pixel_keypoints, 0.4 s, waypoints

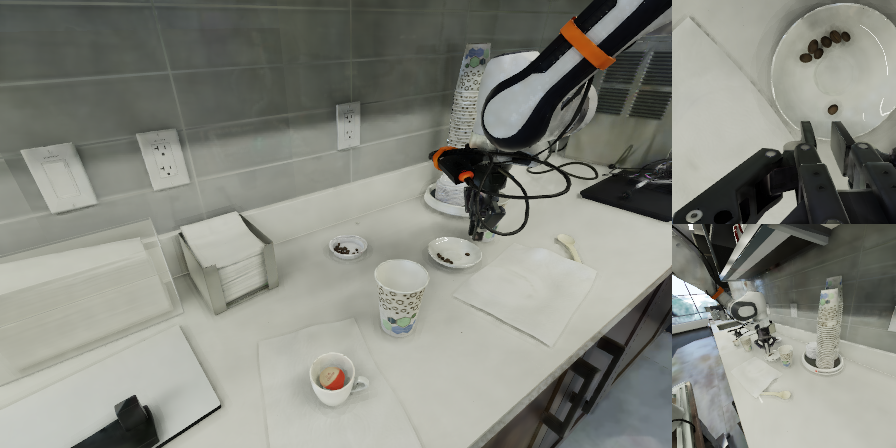R 305 19 708, 3 88 48, -7 -47 88, 19. Camera 447, -3 -88 -48

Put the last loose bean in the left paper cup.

R647439536640519538634508529
